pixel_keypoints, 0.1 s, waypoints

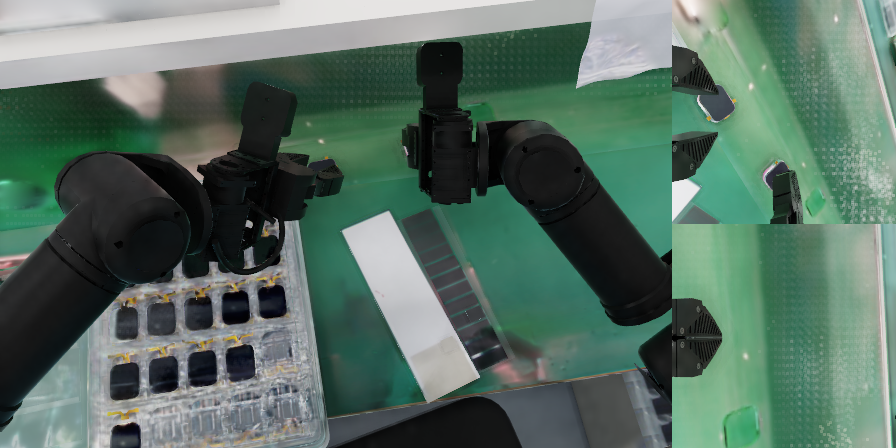R 128 -139 825, -3 -25 97, 100 -6 2, 0. L -28 -76 741, 29 -22 93, 91 35 -20, 36. Camera 753, 0 -37 -93

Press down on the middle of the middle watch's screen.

R598383503575371503588370503 L470463471516468481474440481
